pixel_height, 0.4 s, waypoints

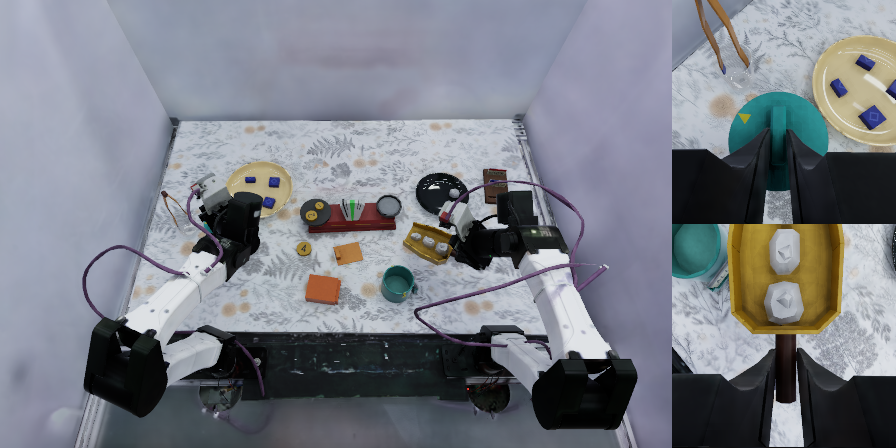R 270 826 389, -49 79 37, 51 -9 86, 16. L -292 797 476, -57 39 72, 78 0 62, 12. Camera 968, -2 87 50, 100 2 0

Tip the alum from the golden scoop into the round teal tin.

R461282113490460506484 L220218171500500500488
